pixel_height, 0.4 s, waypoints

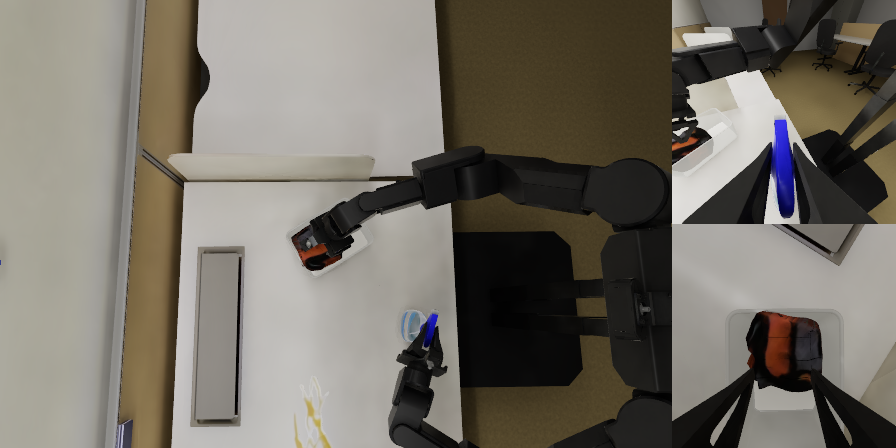R -27 1255 174, -35 91 -21, -52 -1 85, 64. L 225 1104 -51, 34 33 88, 93 0 -36, 23. Camera 1367, 1 98 17, 100 -1 0

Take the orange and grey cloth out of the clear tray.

R321245075500500499501 L431329261499500500477
